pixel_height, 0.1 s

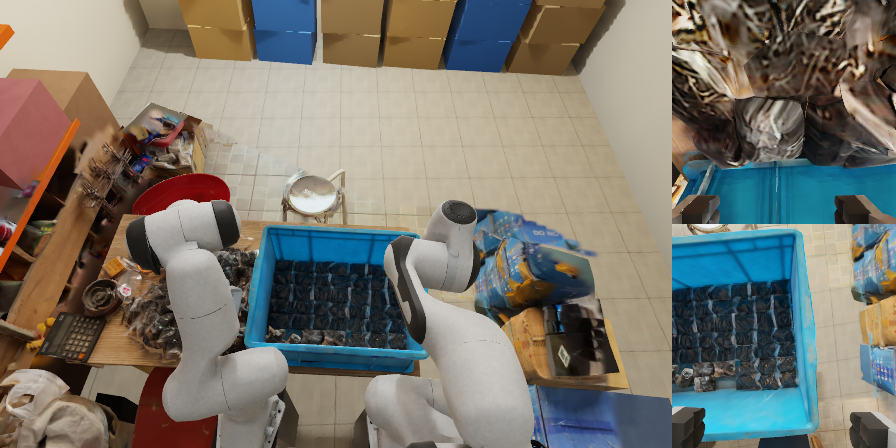R 253 903 422, -2 100 0, 99 2 -16, 78. L -286 1288 408, 57 82 -3, 9 -3 100, 61. Camera 1382, 2 85 53, 100 -3 0

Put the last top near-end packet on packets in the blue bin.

L244327064500502500495
